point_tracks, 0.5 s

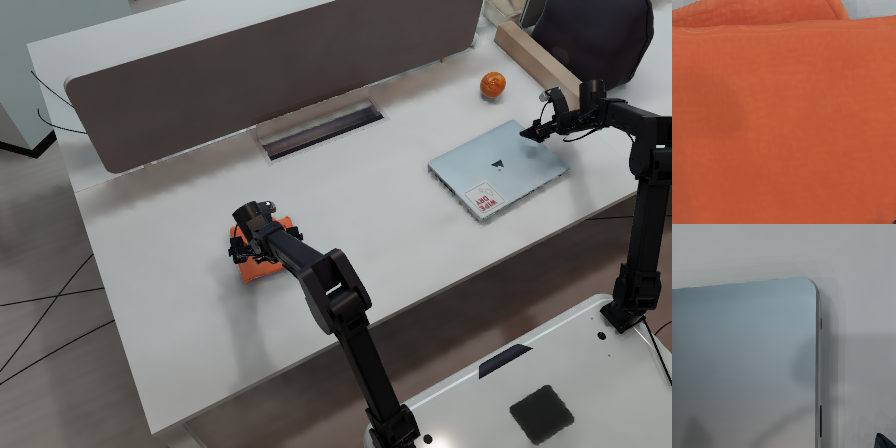R 555 -262 1489, -55 4 84, 79 -30 53, 88. L -168 54 1291, -10 7 99, 98 -18 11, 88. Camera 1115, 1 -58 -82
0: (573.4, 122.1, 1.389)
1: (522.2, 134.5, 1.460)
2: (545.2, 126.6, 1.518)
10: (265.6, 245.0, 1.172)
11: (289.0, 242.3, 1.297)
12: (244.8, 250.4, 1.285)

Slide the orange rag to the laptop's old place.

0: (573.4, 122.0, 1.388)
1: (522.2, 134.5, 1.460)
2: (545.2, 126.6, 1.518)
10: (286.5, 242.3, 1.192)
11: (307.7, 240.4, 1.317)
12: (264.4, 248.3, 1.305)
